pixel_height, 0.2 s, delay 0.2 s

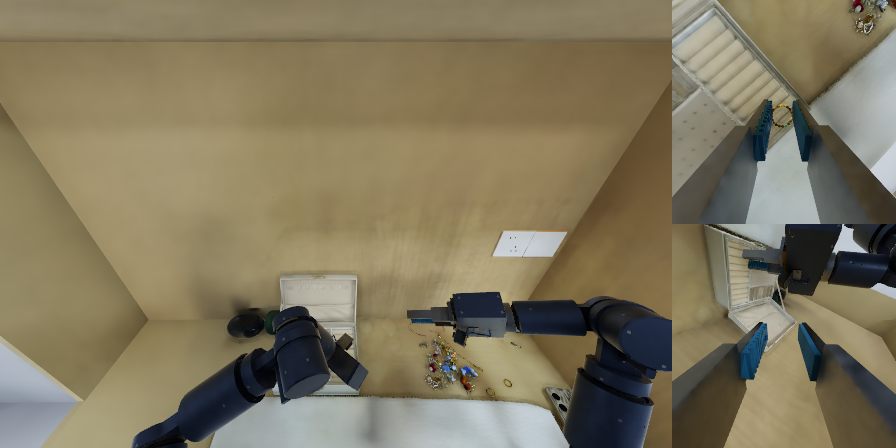R 175 438 322, -87 39 29, -47 -83 -30, 29. L 27 616 310, 33 91 24, 73 -9 -68, 19. Base. Camera 716, 0 52 85, 100 0 0

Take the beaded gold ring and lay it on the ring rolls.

R415317278500500500499 L343362103507504506489 B500500500
